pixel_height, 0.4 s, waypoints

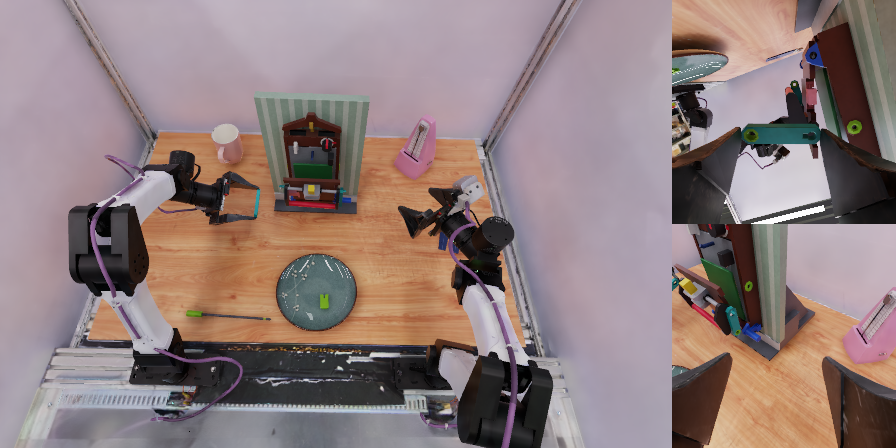R 202 662 452, -58 -4 81, 81 0 58, 85. L -200 766 507, 79 60 16, 7 -34 94, 74. Camera 917, 2 86 50, 100 -2 0

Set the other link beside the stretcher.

R419200255499500501501 L262199167501503482459
